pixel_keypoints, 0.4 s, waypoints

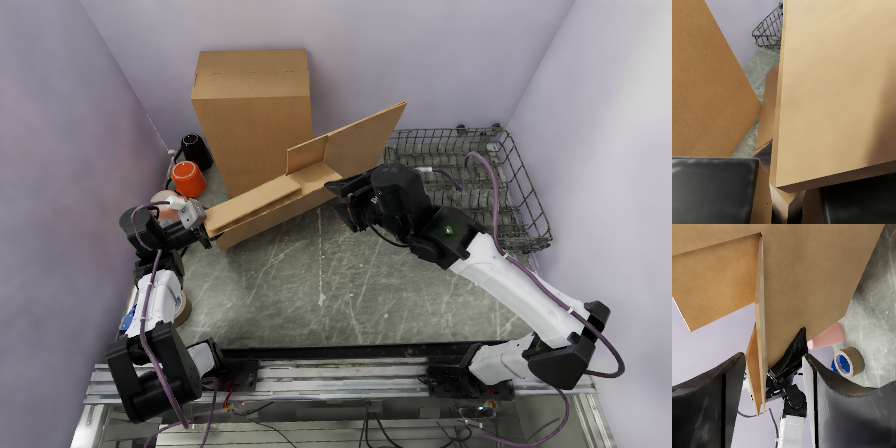R 1 -57 731, -47 -42 77, 27 77 58, 48. L -234 -18 855, 86 -44 27, 50 84 -23, 3. Camera 956, 0 -55 -83

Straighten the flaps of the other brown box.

R528492471492427471500475477 L349523500401493501398484499
